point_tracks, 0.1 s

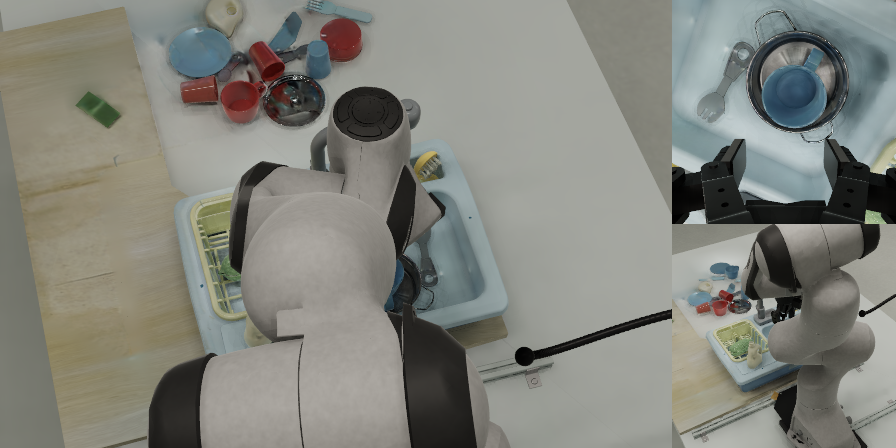R 46 13 1284, 4 37 93, -76 62 -21, 53. Camera 1294, 0 -47 -88
0: (370.5, 197.2, 1.173)
1: (392.7, 216.9, 1.292)
2: (350.2, 252.2, 1.277)

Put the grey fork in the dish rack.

0: (395.8, 191.8, 1.198)
1: (418.3, 217.6, 1.314)
2: (370.7, 244.5, 1.302)
